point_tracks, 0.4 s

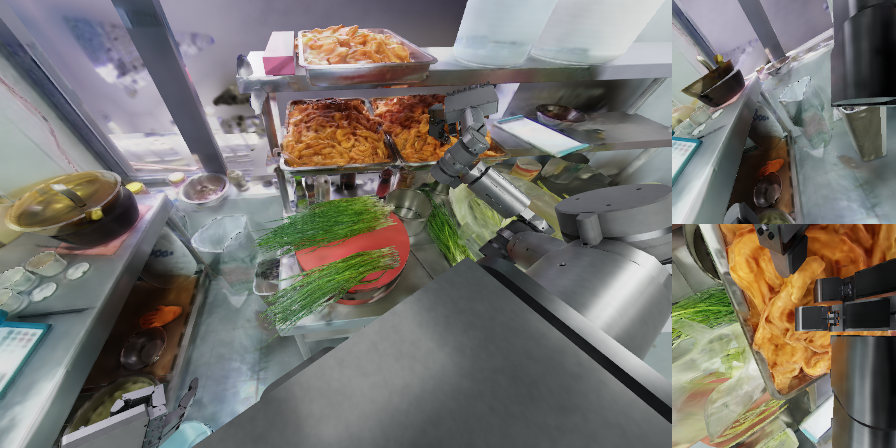R 389 -291 769, 26 62 74, -83 53 -15, 20, tips -109 -53 141, -114 -82 138, -79 -88 137, -52 -80 42, -35 -101 41. L -521 451 557, -68 -23 69, 69 -52 51, 168, tips -105 4 160, -204 186 113, -181 211 113, -46 83 41, -28 103 40. Base. Head -32 48. Camera 776, 0 -67 -74
0: (456.1, 101.3, 0.681)
1: (456.1, 134.8, 0.772)
2: (447.1, 140.4, 0.766)
3: (-0.109, -0.053, 0.141)
4: (-0.114, -0.082, 0.138)
5: (-0.079, -0.088, 0.137)
6: (-0.052, -0.080, 0.042)
7: (-0.035, -0.101, 0.041)
10: (124.3, 454.9, 0.474)
11: (163.5, 376.0, 0.604)
12: (73.2, 448.1, 0.509)
13: (-0.105, 0.004, 0.160)
14: (-0.204, 0.186, 0.113)
15: (-0.181, 0.211, 0.113)
16: (-0.046, 0.083, 0.041)
17: (-0.028, 0.103, 0.040)
base: (0.000, 0.000, 0.000)
head: (-0.557, 0.838)

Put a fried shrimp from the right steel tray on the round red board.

0: (460.9, 93.6, 0.655)
1: (459.7, 129.6, 0.746)
2: (451.6, 134.7, 0.740)
4: (-0.113, -0.082, 0.138)
5: (-0.080, -0.088, 0.137)
6: (-0.052, -0.080, 0.041)
7: (-0.035, -0.101, 0.040)
10: (124.3, 454.9, 0.474)
11: (163.5, 375.9, 0.604)
12: (73.2, 448.0, 0.510)
14: (-0.203, 0.186, 0.113)
15: (-0.181, 0.210, 0.114)
17: (-0.029, 0.103, 0.040)
head: (-0.555, 0.838)
